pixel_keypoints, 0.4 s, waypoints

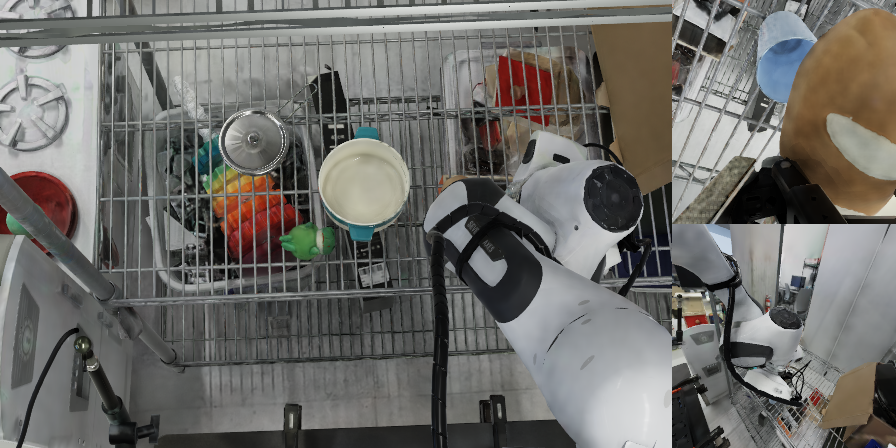R 181 -4 1365, -26 8 96, -86 45 -26, 50. Camera 1430, 0 -27 -96

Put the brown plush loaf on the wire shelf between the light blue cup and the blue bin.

R779487505749486501727495510
